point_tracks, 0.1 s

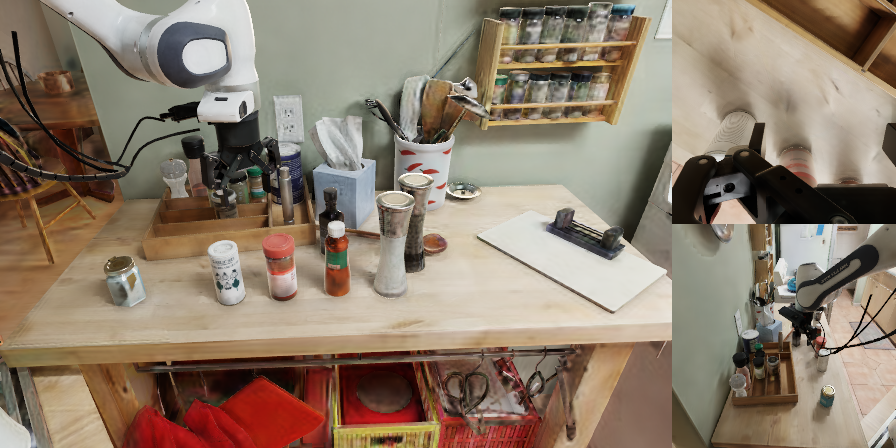R -170 -50 793, 1 86 51, 78 -33 54, 85. Camera 510, -3 -86 -51
0: (238.7, 137.1, 0.732)
1: (221.4, 206.4, 0.765)
2: (270.5, 190.1, 0.821)

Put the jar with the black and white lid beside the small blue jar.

0: (221.3, 134.9, 0.788)
1: (204.3, 197.7, 0.830)
2: (256.8, 186.5, 0.868)
